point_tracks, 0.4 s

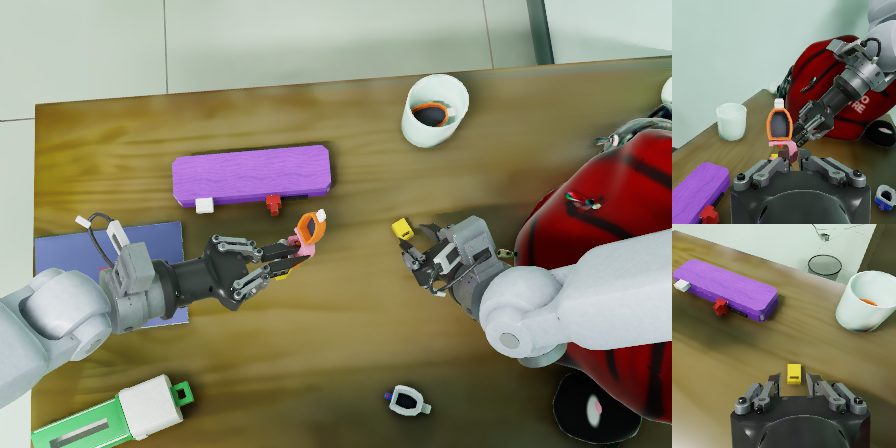R 106 15 1220, -33 -29 90, 84 -52 14, 33. L -43 37 1101, 88 -21 44, 39 84 -38, 11. Camera 1229, 0 -28 -96
0: (451.3, 263.2, 1.112)
1: (396.5, 245.2, 1.216)
2: (428.4, 225.0, 1.224)
10: (211.3, 276.1, 1.048)
11: (306.0, 264.6, 1.095)
12: (296.8, 243.5, 1.106)

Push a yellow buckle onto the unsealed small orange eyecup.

0: (451.9, 265.0, 1.120)
1: (398.3, 246.5, 1.224)
2: (430.2, 227.9, 1.232)
10: (211.3, 276.1, 1.048)
11: (304.4, 260.7, 1.097)
12: (298.4, 247.1, 1.104)
